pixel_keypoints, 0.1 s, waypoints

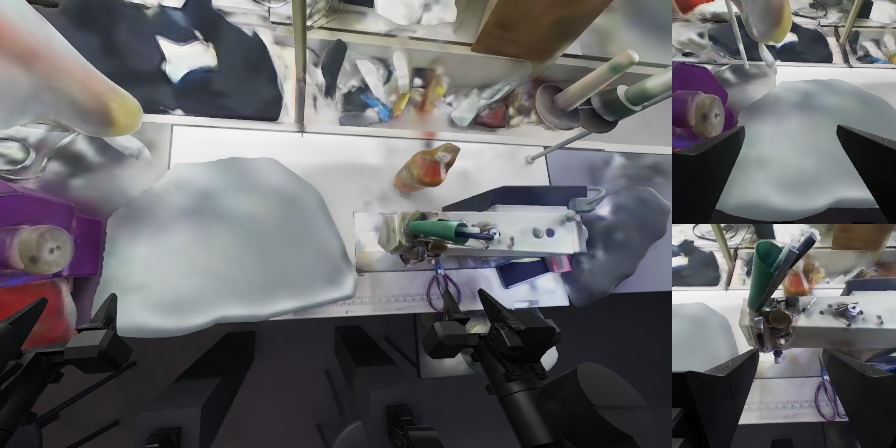R 218 121 416, -8 -64 77, 99 3 13, 59. L -370 114 352, -12 -64 76, 99 -2 13, 86. Camera 701, 14 -17 -98

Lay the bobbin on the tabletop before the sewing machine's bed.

R710736451636613464672611461 L164769499282616499199623499
